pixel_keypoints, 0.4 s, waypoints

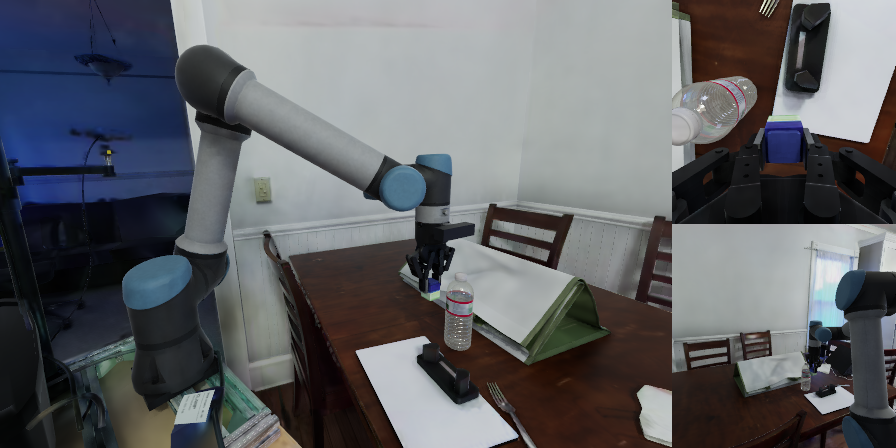R 228 143 677, 4 97 22, -90 13 -42, 29. Camera 485, -5 -97 -22

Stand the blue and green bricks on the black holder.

R616508316617592314609595333
